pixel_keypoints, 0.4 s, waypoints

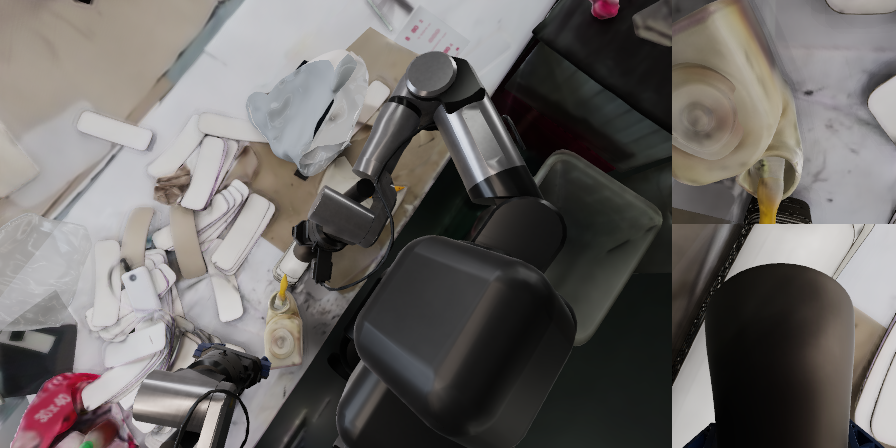R -62 32 844, -29 17 94, -96 -5 -28, 47. L -204 282 740, -1 16 99, -96 -27 4, 89. Camera 1037, 0 -16 -99

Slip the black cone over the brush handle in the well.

R476529493473540490453540491 L391712500383680500432703500
